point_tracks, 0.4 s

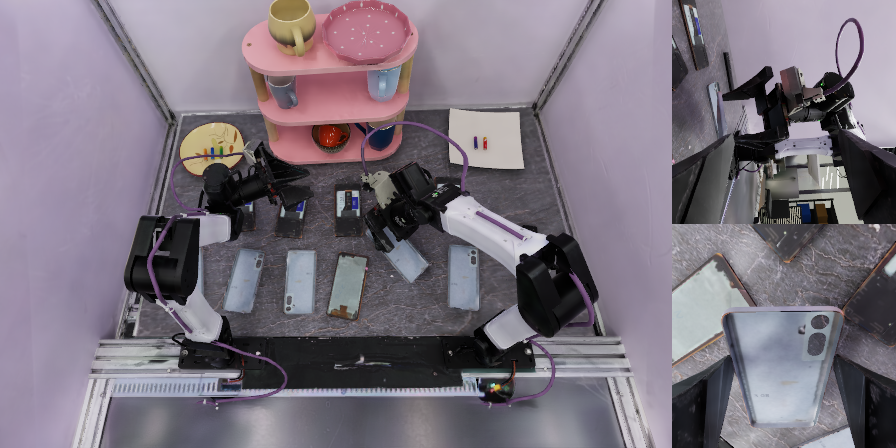R 126 25 982, -42 16 89, 69 -58 43, 80. L -72 -94 928, 92 -36 13, -5 -43 -90, 85. Camera 989, -4 -46 -89
0: (418.4, 226.2, 0.874)
1: (375.0, 246.8, 0.960)
2: (401.3, 222.2, 1.003)
10: (254.4, 201.6, 0.913)
11: (301.6, 170.0, 0.881)
12: (307.0, 194.2, 0.975)

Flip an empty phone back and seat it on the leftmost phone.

0: (415.2, 212.8, 0.873)
1: (366.6, 231.5, 0.943)
2: (380.3, 201.9, 0.980)
10: (257.9, 201.2, 0.922)
11: (305.7, 171.7, 0.889)
12: (310.7, 196.5, 0.983)
